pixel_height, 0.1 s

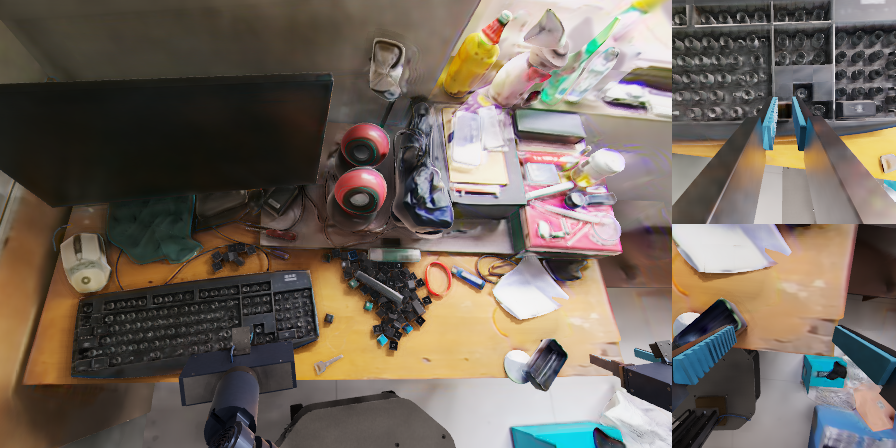R 628 656 -9, -2 96 29, 99 -1 11, 91. L -79 708 22, -6 91 40, 99 0 14, 14. Camera 735, 11 93 34, 99 -12 0

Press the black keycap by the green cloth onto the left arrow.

R620357079 L248340025500500500486
